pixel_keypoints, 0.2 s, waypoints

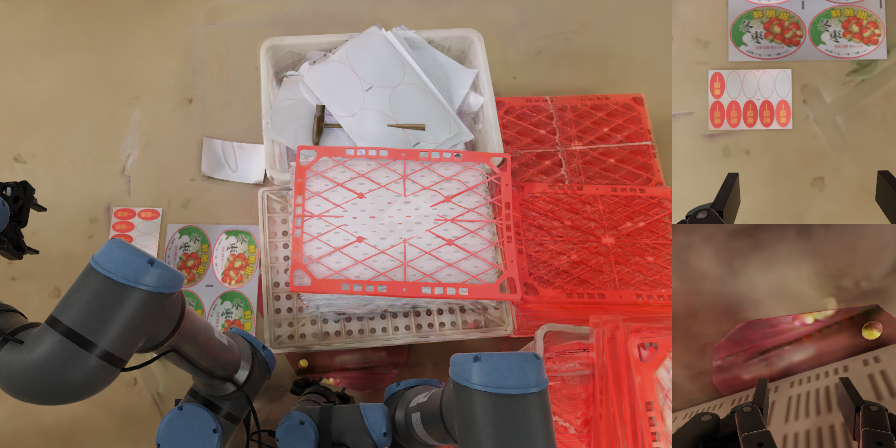R -11 357 1405, 19 -2 98, -92 -34 17, 49. L -612 16 1334, 25 32 91, -2 94 -33, 87. Camera 1588, 0 -33 -94

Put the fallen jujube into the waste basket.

R465760526490733526457731523 L164482501201551500210473502
